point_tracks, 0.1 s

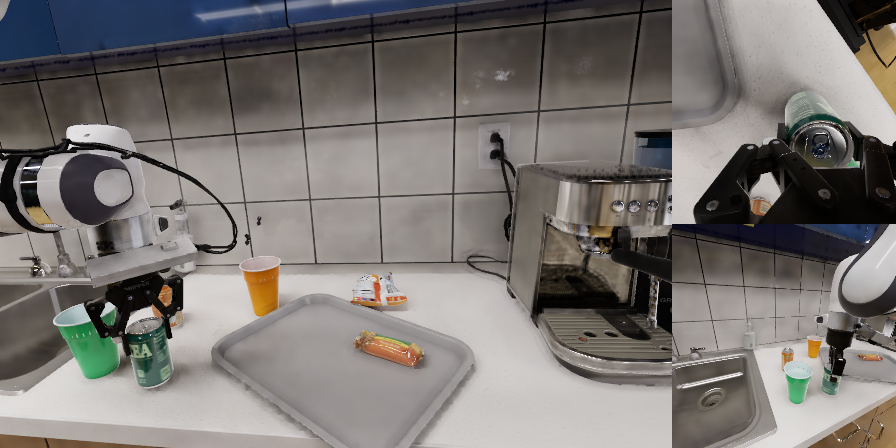R -313 195 593, 7 96 26, -75 22 -62, 59. Camera 395, -7 -96 -26
0: (132.6, 274.2, 0.563)
1: (172.6, 331.3, 0.618)
2: (121.6, 351.4, 0.569)

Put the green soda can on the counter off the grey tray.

0: (133.5, 273.7, 0.565)
1: (161.4, 335.4, 0.608)
2: (136.4, 345.3, 0.583)
